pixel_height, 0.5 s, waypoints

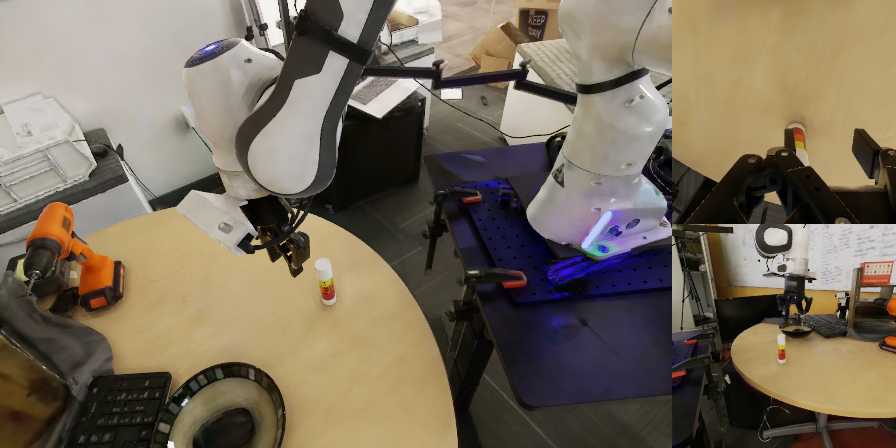R -130 482 402, 5 100 -5, -73 7 68, 52. Camera 641, -7 70 71, 100 9 0

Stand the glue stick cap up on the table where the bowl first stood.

R316252159506484506508
